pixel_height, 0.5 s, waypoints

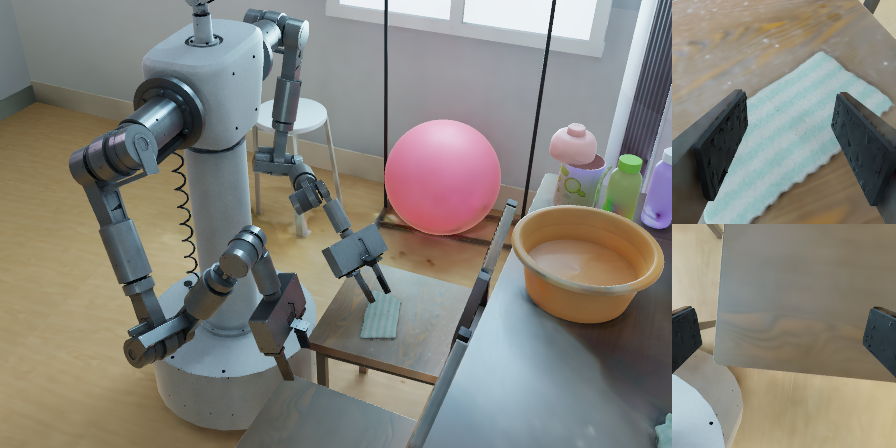R -87 1150 1159, 25 96 -8, -31 0 -95, 94. L 113 1263 1518, 47 71 -52, -75 1 -67, 49. Camera 1335, 0 56 83, 100 0 0

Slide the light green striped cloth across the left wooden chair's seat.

R296359185500500500500 L380310018500499500498
